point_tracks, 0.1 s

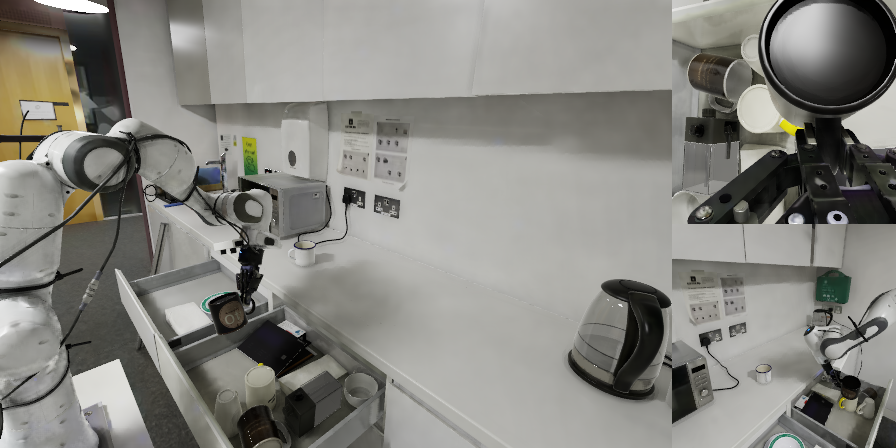R -272 233 980, -9 97 -23, -67 11 73, 18. Camera 580, 2 -95 -31
0: (250.9, 262.0, 1.008)
1: (247.9, 302.4, 0.967)
2: (242.0, 301.6, 0.994)

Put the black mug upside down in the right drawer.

0: (246.0, 280.9, 0.992)
1: (238.7, 322.1, 0.965)
2: (234.0, 320.5, 0.976)
